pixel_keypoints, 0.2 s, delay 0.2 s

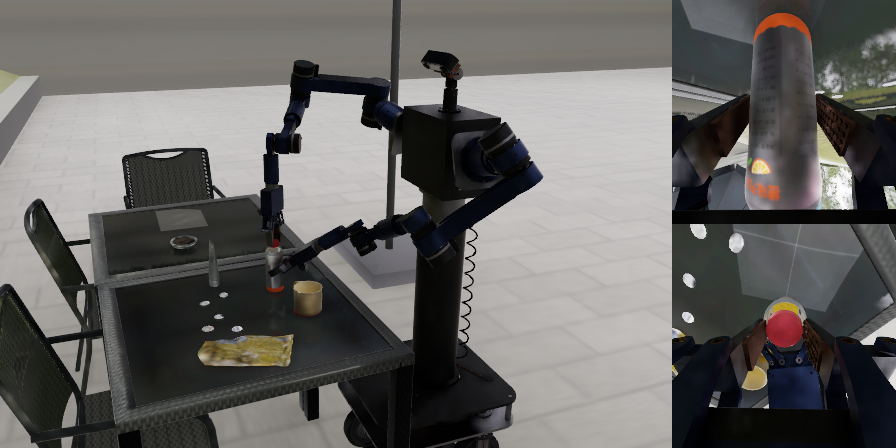R -206 54 2020, -1 94 34, 39 -31 86, 38. L -203 153 2056, -80 45 41, -28 32 -90, 57. Camera 922, 0 -94 -34

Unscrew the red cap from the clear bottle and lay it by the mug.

R437472500438525507438521492 L467545500438570509442564491
